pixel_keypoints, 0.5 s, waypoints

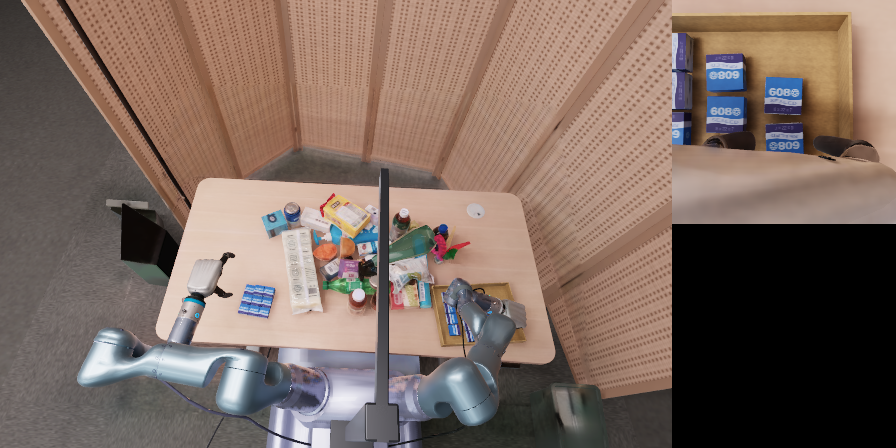R 583 314 1294, -3 11 99, 100 -3 3, 50, tips -29 89 117, -46 134 134, -46 75 91, -54 66 71, -70 68 55. L -319 156 1113, 49 14 86, 3 -99 15, 100, tips -2 67 138, 8 157 138, 18 75 88, 38 80 89, 57 85 83. Camera 1308, 1 -51 -86

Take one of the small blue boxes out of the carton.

R680643517655637516671635516t500500500i500500500
